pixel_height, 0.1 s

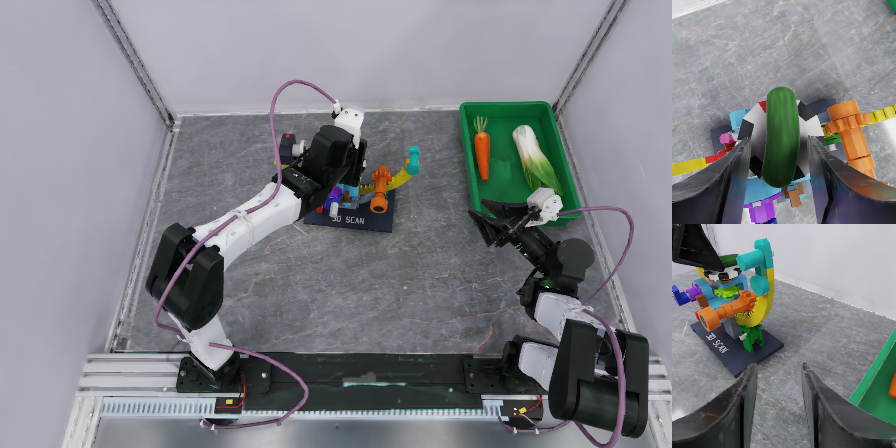R 262 746 441, -63 -15 76, 77 0 64, 33. L -4 756 573, 32 47 82, 93 0 -37, 44. Camera 948, -4 88 48, 100 4 0

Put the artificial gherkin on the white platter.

R481207202500500500499 L348158208500501500521
